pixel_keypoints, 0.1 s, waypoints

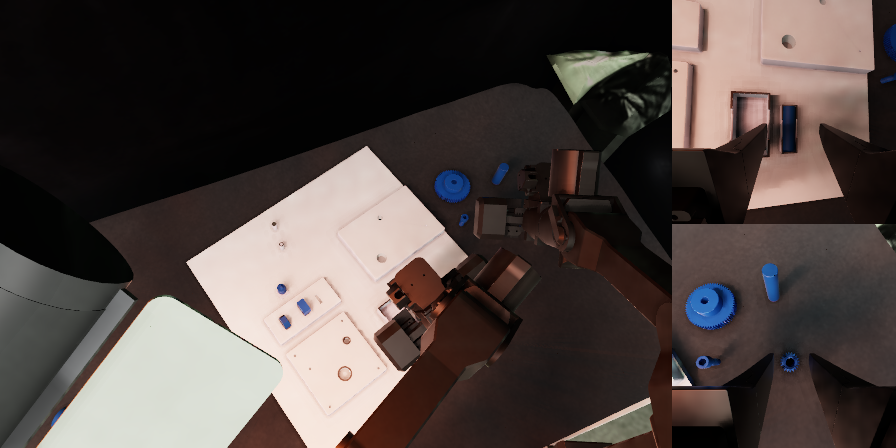R 305 -14 806, 3 -12 99, 100 4 -2, 32. L 135 119 743, -9 -2 100, 78 -62 6, 48. Camera 778, -1 -42 -91

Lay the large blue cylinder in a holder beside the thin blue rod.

R715501500670487500699489500 L614641498605596498573636499
